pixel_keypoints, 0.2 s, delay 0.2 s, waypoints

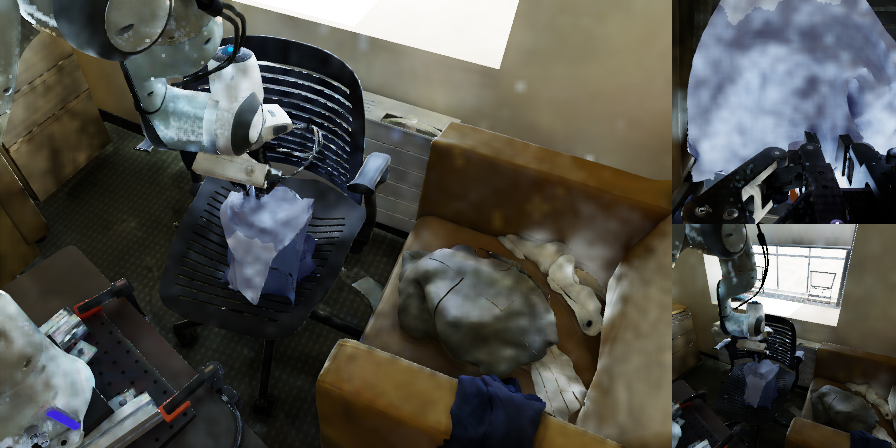R -170 -58 1114, 0 63 78, -96 -23 19, 16. Camera 1070, 0 -63 -78

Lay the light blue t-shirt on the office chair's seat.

R422406550432466547423464545
